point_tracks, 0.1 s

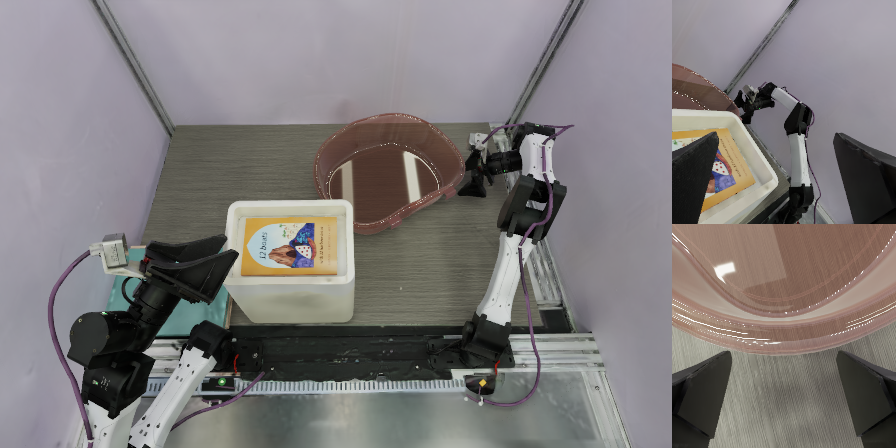R 377 -132 1093, -80 12 59, 23 -84 49, 88. L -185 37 592, 55 -83 7, 43 21 -88, 89. Camera 948, -2 -50 -87
0: (505.9, 171.2, 1.022)
1: (461.5, 194.3, 1.067)
2: (463.8, 165.7, 1.119)
10: (178.1, 310.0, 0.584)
11: (227.0, 256.4, 0.544)
12: (216.4, 238.5, 0.640)

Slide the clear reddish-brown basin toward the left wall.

0: (499.6, 172.9, 1.028)
1: (455.6, 195.6, 1.074)
2: (458.7, 167.2, 1.127)
10: (178.0, 310.0, 0.584)
11: (227.0, 256.4, 0.544)
12: (216.3, 238.5, 0.640)
